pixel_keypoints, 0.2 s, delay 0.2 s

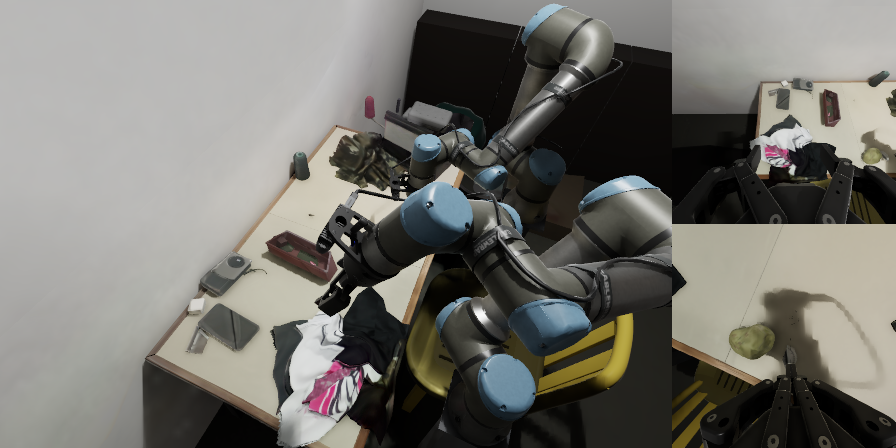R 257 -17 1292, 0 65 76, -4 -76 64, 2. L -10 111 705, -46 40 80, 42 -69 59, 87. Camera 1050, 0 -65 -76

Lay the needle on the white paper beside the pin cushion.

R579470529574507530573504525
